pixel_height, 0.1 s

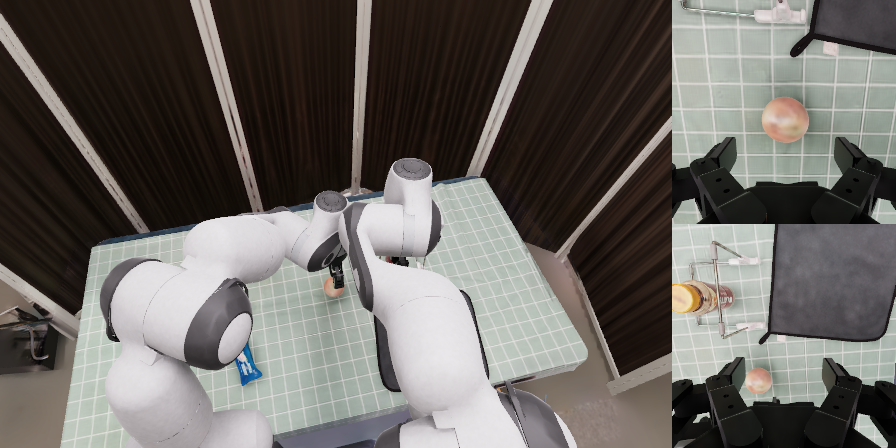R 132 886 509, 0 100 0, 12 0 -99, 68. L -15 1036 554, 0 100 1, 21 0 -98, 85. Camera 1160, -1 82 57, 100 1 0

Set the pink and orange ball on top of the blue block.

R393259274 L334273120500500500501
